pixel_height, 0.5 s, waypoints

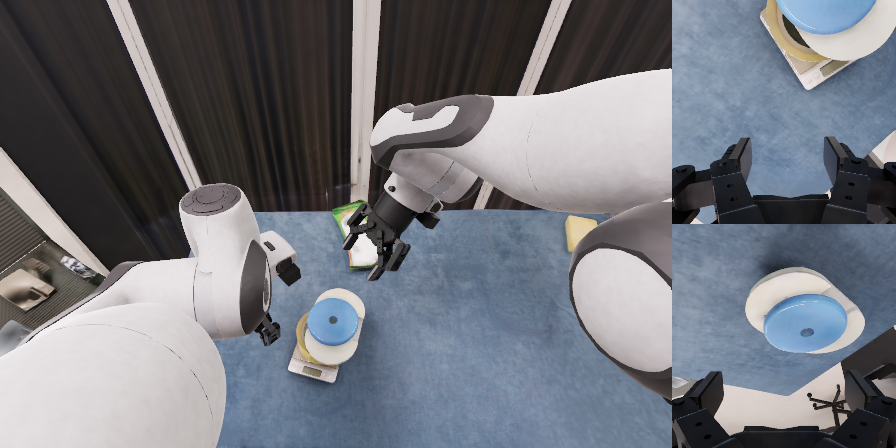R 36 625 444, -52 78 -35, 51 -5 -86, 85. L -152 637 311, 0 100 -1, 67 0 -74, 51. Camera 828, -1 75 66, 100 2 0

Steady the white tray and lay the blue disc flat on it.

R359262204500500500499 L257330197500500499499
